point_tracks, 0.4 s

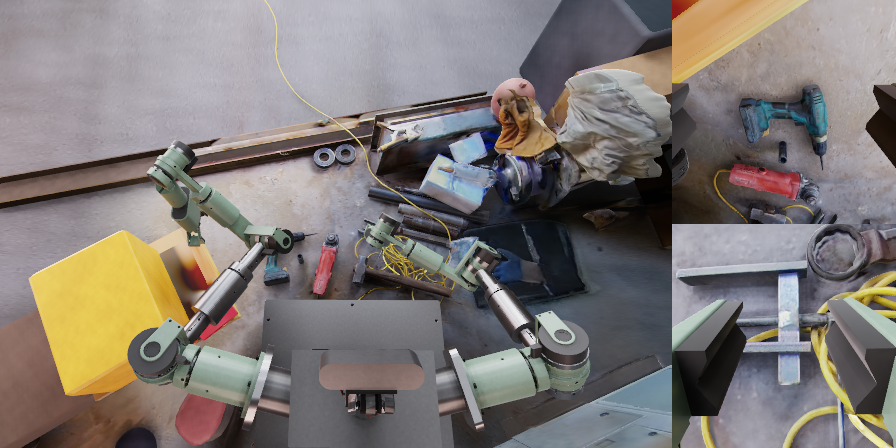R 179 33 1497, 17 -8 98, 90 41 -12, 40. L -413 14 1153, -3 36 93, -1 -93 36, 75. Camera 1491, 1 -36 -93
0: (378.7, 235.3, 1.379)
1: (373.6, 229.1, 1.500)
2: (387.1, 235.2, 1.493)
10: (190.5, 213.7, 1.041)
11: (205.2, 214.4, 1.170)
12: (201.5, 243.2, 1.136)

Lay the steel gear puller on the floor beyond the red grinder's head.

0: (378.9, 234.1, 1.400)
1: (376.0, 229.0, 1.521)
2: (386.5, 233.5, 1.514)
10: (190.5, 213.7, 1.041)
11: (205.2, 214.5, 1.170)
12: (201.5, 243.2, 1.136)
